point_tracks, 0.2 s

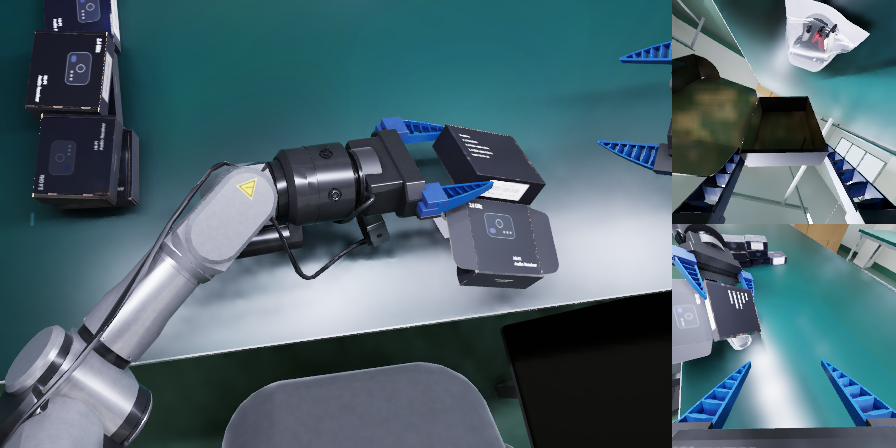R 338 -145 940, -71 -15 69, 28 -96 8, 101. L 154 -78 940, 94 -14 30, -31 -70 64, 91. Camera 1037, 0 -21 -98
0: (726.6, 107.2, 0.858)
1: (607.8, 150.3, 0.936)
2: (633.1, 54.5, 0.945)
10: (371.8, 170.5, 0.905)
11: (447.4, 129.4, 0.976)
12: (485.8, 189.9, 0.905)

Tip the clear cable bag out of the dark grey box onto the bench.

0: (726.8, 107.4, 0.858)
1: (607.9, 150.6, 0.936)
2: (633.4, 54.4, 0.945)
10: (347.5, 177.1, 0.886)
11: (424.5, 145.5, 0.965)
12: (464.6, 185.6, 0.882)
